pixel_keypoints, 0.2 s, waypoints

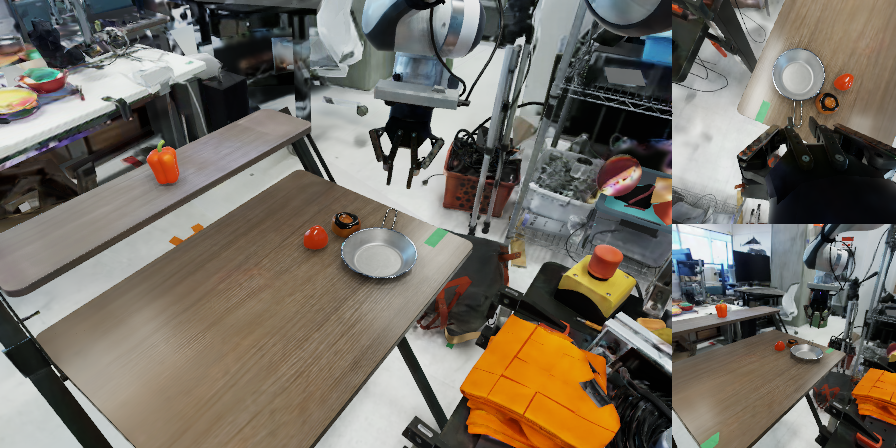R 120 -83 877, -12 94 32, -97 -18 16, 34. Camera 586, 0 -78 -62

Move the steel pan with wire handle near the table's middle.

R568341515571439514546432517
